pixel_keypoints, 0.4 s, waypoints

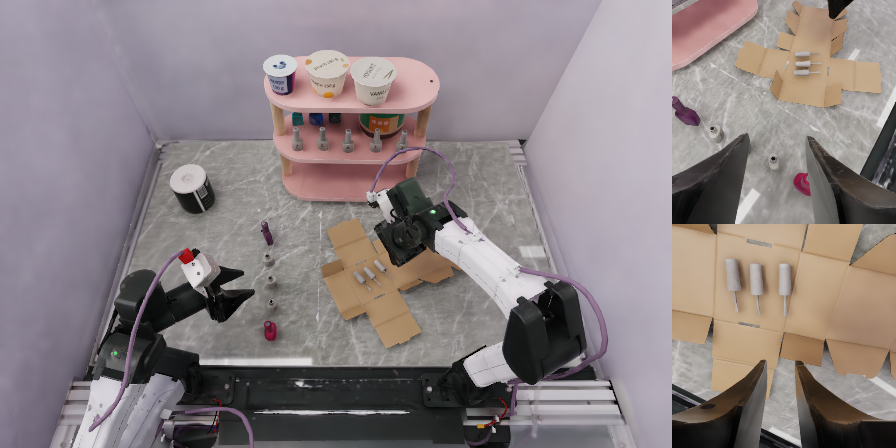R 138 72 942, -25 20 95, 81 -49 32, 25. L -183 114 809, 80 -39 45, 58 67 -45, 47. Camera 966, 0 -54 -84

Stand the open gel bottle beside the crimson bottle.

done
